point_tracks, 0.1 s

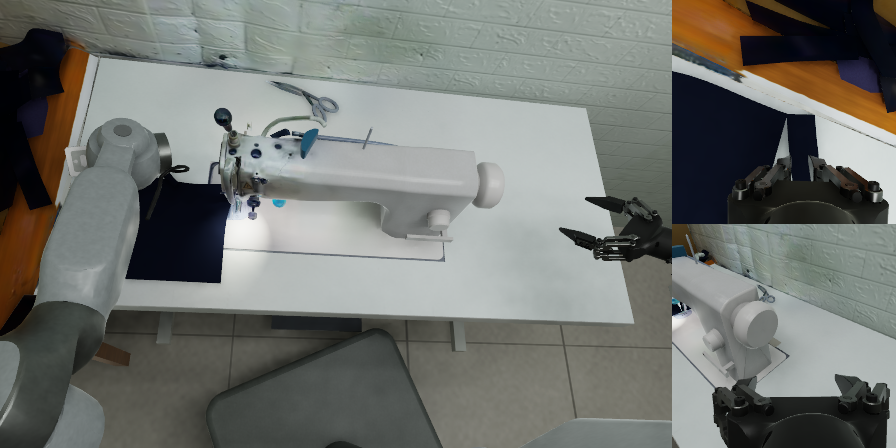R 411 -17 799, -66 -34 67, 70 -60 39, 89. L -432 -122 888, -52 -8 85, -13 -98 -17, 21. Camera 865, 15 -36 -92
0: (654.2, 240.1, 0.719)
1: (559.5, 233.6, 0.778)
2: (591.5, 196.1, 0.821)
10: (116.8, 157.3, 0.787)
11: (106.5, 149.0, 0.885)
12: (111.1, 170.8, 0.892)

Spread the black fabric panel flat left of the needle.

10: (115.7, 157.8, 0.790)
11: (103.5, 149.6, 0.886)
12: (110.4, 171.3, 0.895)
